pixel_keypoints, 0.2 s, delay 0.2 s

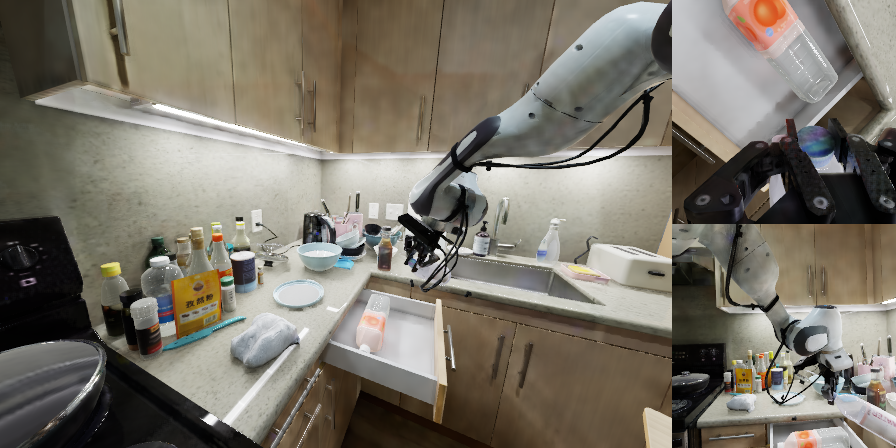R 263 145 750, -26 85 46, -42 -53 74, 33. Camera 434, 3 -98 -21

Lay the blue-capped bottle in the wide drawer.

R587545417579592441573587407
